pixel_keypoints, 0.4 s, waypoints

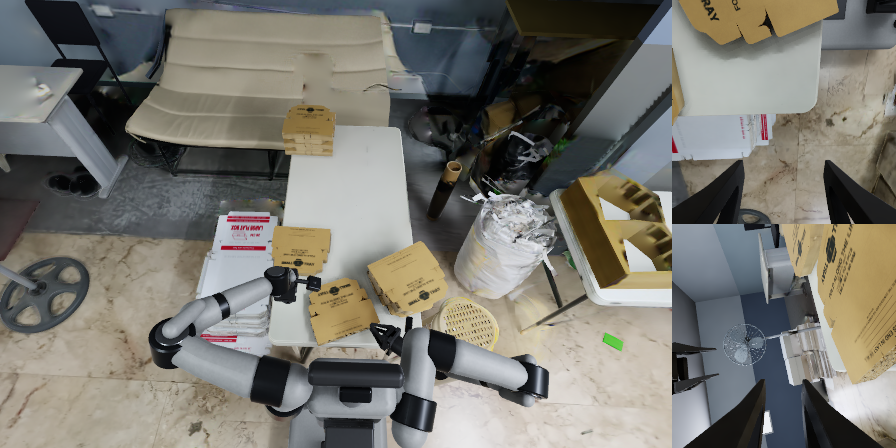R 130 362 1221, -76 -42 49, 5 71 70, 22. L -156 233 1156, -1 57 82, -4 82 -57, 50. Camera 1384, 2 -54 -84

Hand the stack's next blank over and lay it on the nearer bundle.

R604684510574648499572658507 L449581500
